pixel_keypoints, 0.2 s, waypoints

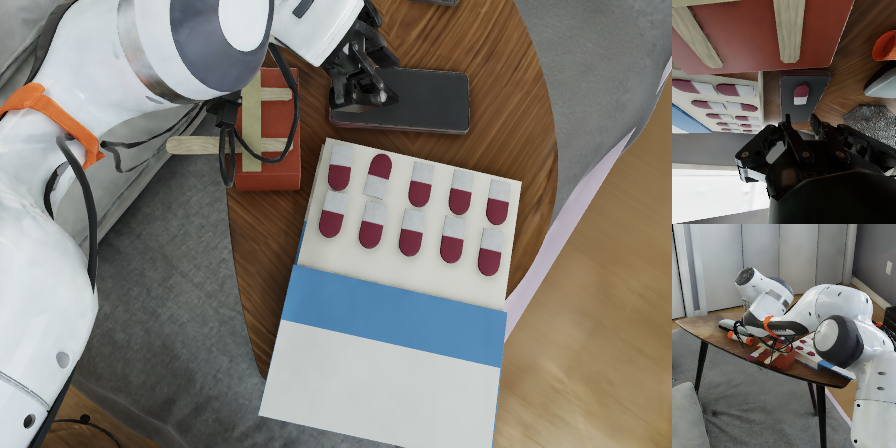R 57 -157 673, 56 24 79, 3 -96 27, 40. Camera 629, 3 -27 -96

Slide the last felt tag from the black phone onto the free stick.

R487215513550324513548257511
